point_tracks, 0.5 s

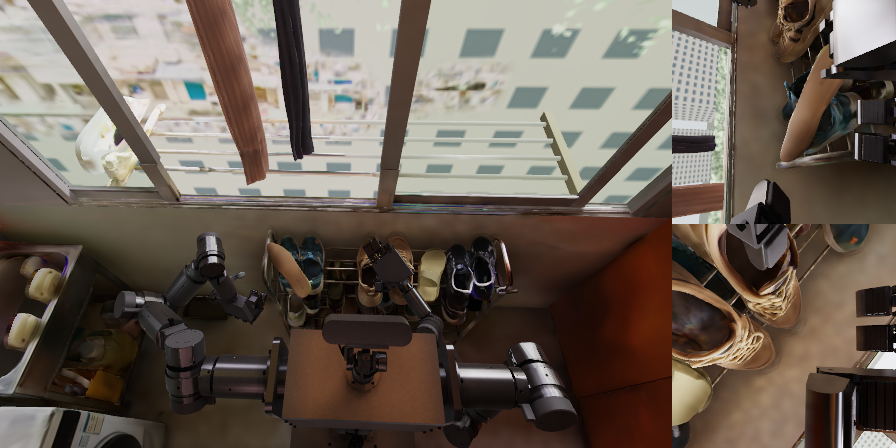R 157 134 1278, -3 3 100, 10 99 -3, 72, tips -59 -51 145, -78 -132 144, -55 -152 142, -5 -90 65. L -289 204 1198, 17 -69 71, 47 69 55, 71, tips -59 72 136, -72 151 129, -50 177 130, -11 105 33. Camera 1354, -2 -54 -84
0: (385.7, 263.9, 1.158)
1: (378.6, 248.5, 1.280)
2: (381.2, 274.1, 1.277)
3: (-0.059, -0.051, 0.145)
4: (-0.078, -0.132, 0.144)
5: (-0.055, -0.152, 0.142)
6: (-0.005, -0.090, 0.065)
10: (237.0, 315.9, 1.113)
11: (258.1, 292.7, 1.223)
12: (241.6, 276.6, 1.173)
13: (-0.059, 0.072, 0.136)
14: (-0.072, 0.151, 0.129)
15: (-0.050, 0.177, 0.130)
16: (-0.011, 0.105, 0.033)

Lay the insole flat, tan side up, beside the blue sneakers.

0: (391.1, 263.6, 1.132)
1: (383.2, 247.8, 1.253)
2: (385.9, 274.5, 1.250)
10: (238.3, 317.0, 1.094)
11: (258.9, 294.1, 1.208)
12: (249.3, 276.6, 1.145)
16: (-0.011, 0.105, 0.032)
